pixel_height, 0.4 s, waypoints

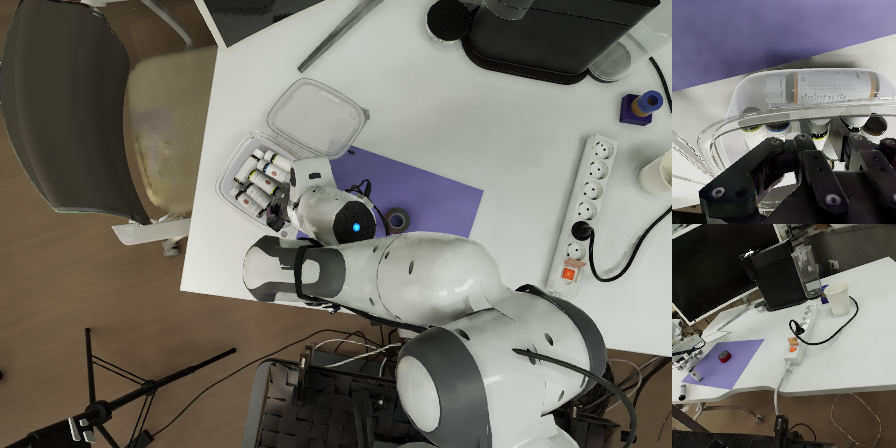R -121 1129 176, -41 87 28, -59 -2 -81, 24. Camera 1159, -1 99 10, 100 1 0

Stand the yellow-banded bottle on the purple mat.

R279193025503498499499
